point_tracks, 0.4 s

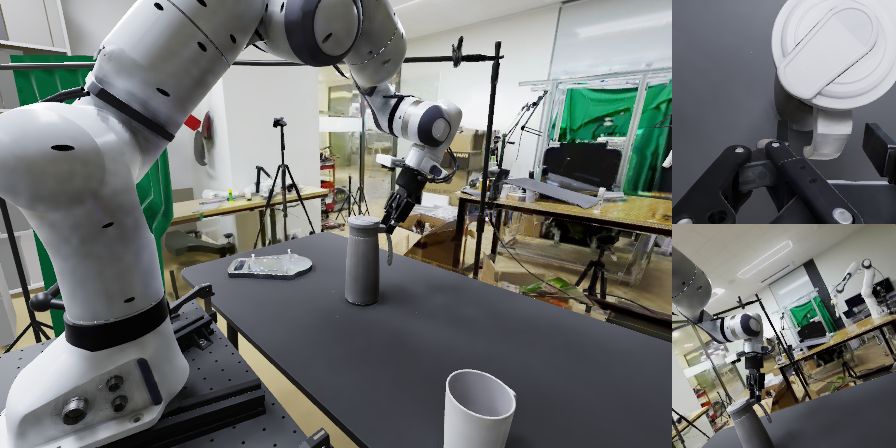R 136 9 866, -44 88 20, -10 -26 96, 55. Camera 456, 0 -96 -27
0: (407.6, 187.6, 0.843)
1: (389.8, 231.2, 0.830)
2: (382.8, 223.7, 0.902)

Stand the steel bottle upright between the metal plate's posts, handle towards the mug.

0: (401.0, 199.7, 0.852)
1: (383.8, 243.1, 0.842)
2: (377.5, 235.1, 0.909)
